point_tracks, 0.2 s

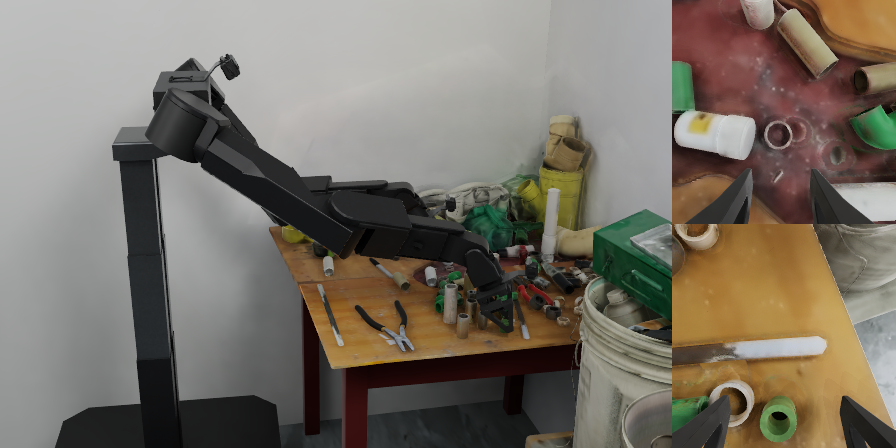R 367 205 1679, 45 86 22, -18 33 -93, 66. L 262 65 2026, 55 80 24, -7 33 -94, 35. Camera 797, 0 -94 -34
0: (484.8, 272.2, 1.653)
1: (507.4, 311.3, 1.719)
2: (508.5, 329.2, 1.640)
10: (413.6, 211.6, 1.997)
11: (438.6, 253.0, 2.000)
12: (437.5, 245.2, 2.052)

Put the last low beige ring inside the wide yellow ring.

0: (484.5, 273.5, 1.654)
1: (507.3, 312.4, 1.720)
2: (508.4, 330.5, 1.640)
10: (416.7, 213.4, 1.998)
11: (441.7, 254.8, 2.001)
12: (440.5, 246.8, 2.053)
